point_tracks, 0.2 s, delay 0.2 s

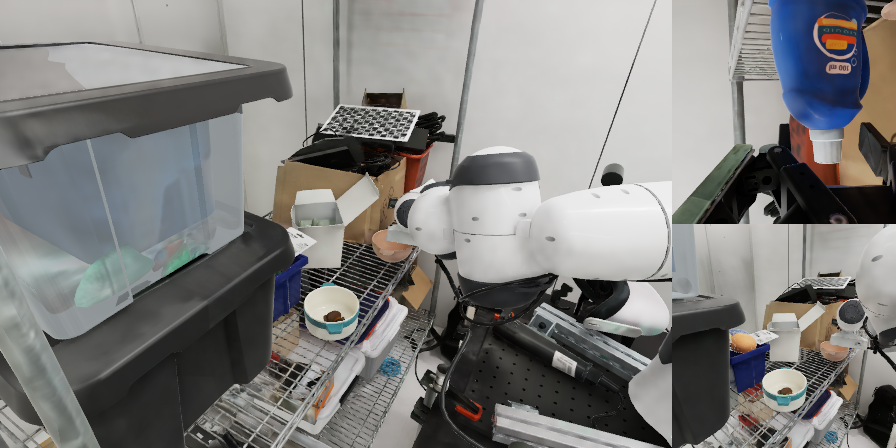R 239 -63 1206, 21 -12 97, -97 -15 19, 54. Camera 650, 0 -87 -49
0: (413.0, 206.3, 1.089)
1: (425.8, 205.0, 1.199)
2: (401.5, 201.7, 1.213)

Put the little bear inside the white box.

0: (413.4, 205.4, 1.084)
1: (426.2, 204.3, 1.194)
2: (401.9, 201.0, 1.208)
